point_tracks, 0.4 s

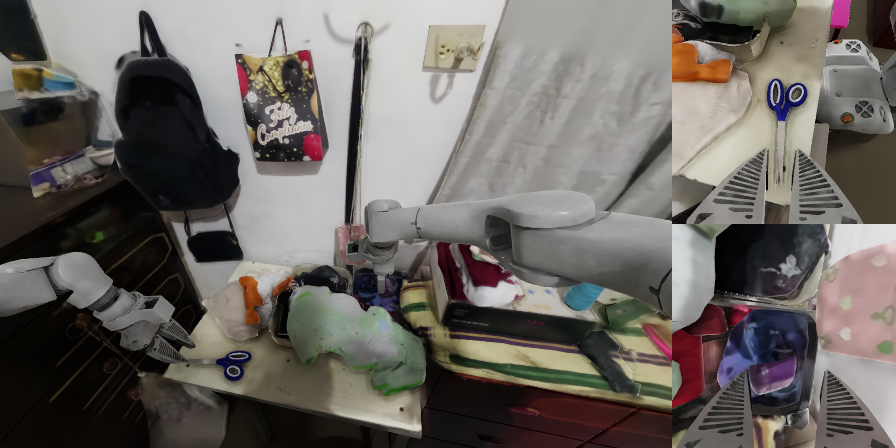R 146 171 896, 13 54 83, 4 -84 54, 96. L -398 341 719, 38 73 56, 0 61 -79, 33. Base. Camera 766, 0 -81 -59
0: (380.7, 259.9, 0.796)
1: (381.2, 292.8, 0.864)
2: (379.4, 259.6, 0.927)
10: (151.1, 329.3, 0.652)
11: (181.3, 362.7, 0.698)
12: (190.1, 342.9, 0.740)
base: (0.000, 0.000, 0.000)

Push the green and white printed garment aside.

0: (380.9, 259.3, 0.796)
1: (381.4, 292.9, 0.863)
2: (379.5, 258.5, 0.929)
10: (151.1, 329.3, 0.652)
11: (181.2, 363.0, 0.698)
12: (190.1, 342.7, 0.741)
